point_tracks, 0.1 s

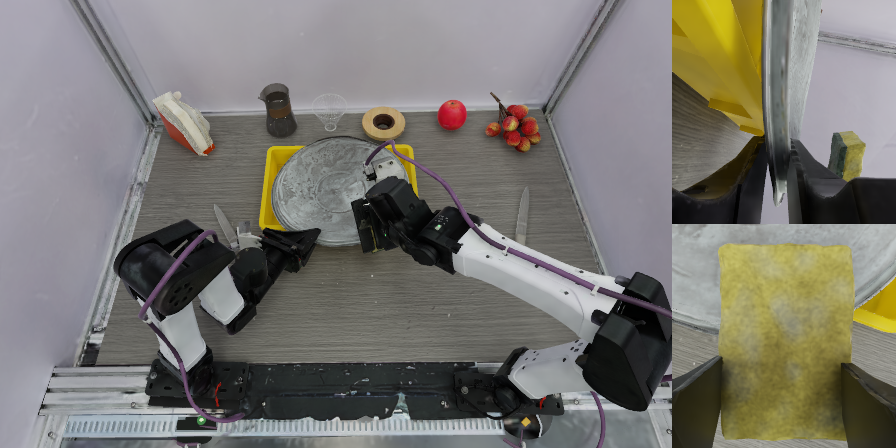R 92 8 801, -21 -23 95, 94 -31 13, 67. L -53 23 883, 46 -66 59, 0 -66 -75, 9. Camera 853, -3 -50 -87
0: (403.7, 245.1, 0.687)
1: (361.5, 234.9, 0.796)
2: (401.6, 221.5, 0.807)
10: (283.0, 274.1, 0.812)
11: (311.8, 230.0, 0.872)
12: (312.3, 238.4, 0.893)

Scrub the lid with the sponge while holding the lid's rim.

0: (376.0, 209.7, 0.723)
1: (352.5, 198.5, 0.836)
2: (373.6, 193.8, 0.839)
10: (283.0, 274.0, 0.811)
11: (311.8, 231.2, 0.875)
12: (312.2, 237.0, 0.890)
